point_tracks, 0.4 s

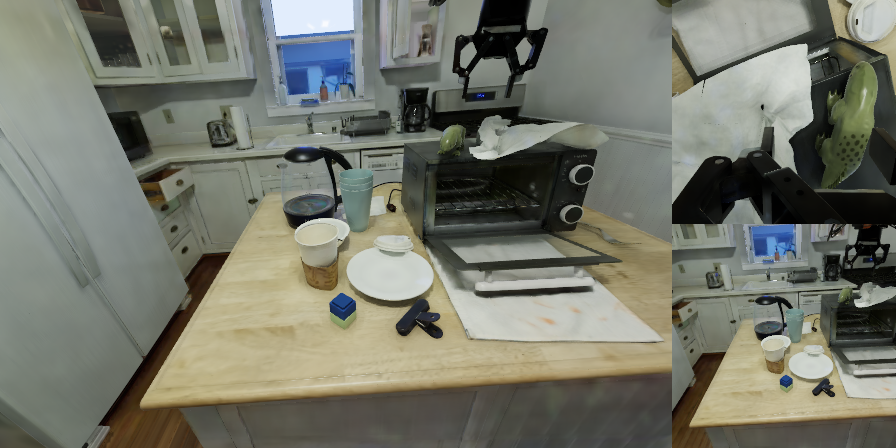R 292 -251 496, 2 88 47, -94 -15 32, 70. Camera 350, -7 -88 -46
0: (502.9, 18.2, 0.440)
1: (511.9, 95.3, 0.482)
2: (460.1, 96.0, 0.511)

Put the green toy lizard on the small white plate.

0: (476.2, 24.3, 0.475)
1: (489.3, 95.1, 0.510)
2: (441.9, 96.9, 0.551)
